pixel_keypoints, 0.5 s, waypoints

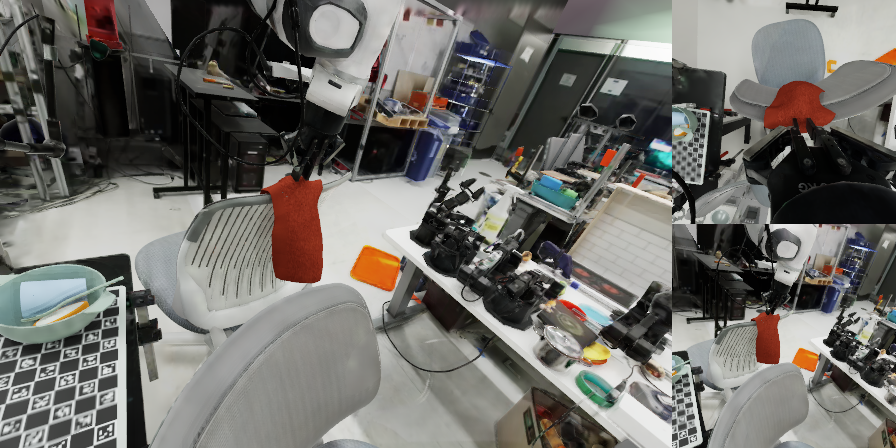R -70 -103 597, -38 67 63, 75 -17 63, 21. Camera 594, 22 -85 -48

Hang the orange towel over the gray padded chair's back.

R493196337466313354476315337
